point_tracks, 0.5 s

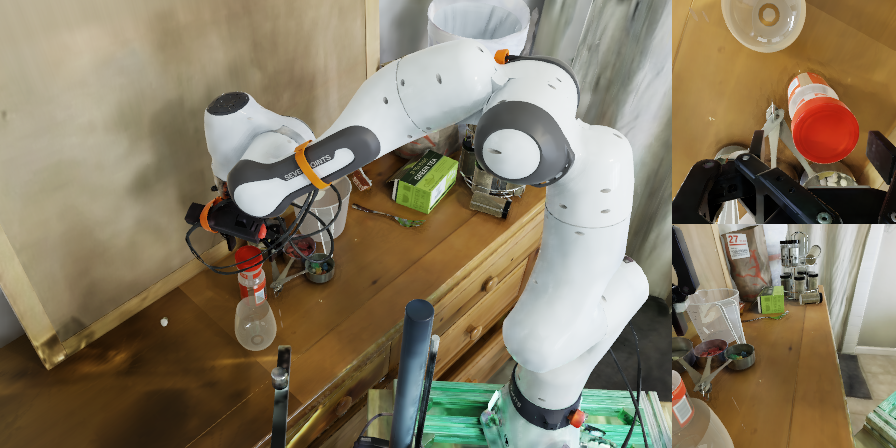R -160 55 1298, 2 71 71, -94 -24 26, 81. Camera 1091, 0 -71 -71
0: (245.5, 207.2, 1.213)
1: (276.5, 259.2, 1.285)
2: (228.9, 246.1, 1.311)

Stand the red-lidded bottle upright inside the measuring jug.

0: (242.6, 213.6, 1.226)
1: (271.6, 264.7, 1.299)
2: (226.6, 251.8, 1.323)
